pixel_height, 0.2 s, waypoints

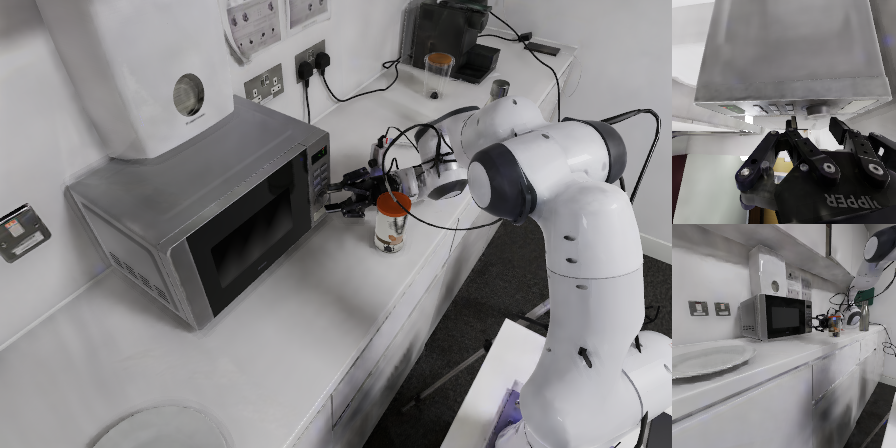R -20 673 765, -94 -9 -33, -6 99 -9, 52. Camera 769, 0 70 71, 100 1 0

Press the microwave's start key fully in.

R337199101519501498498
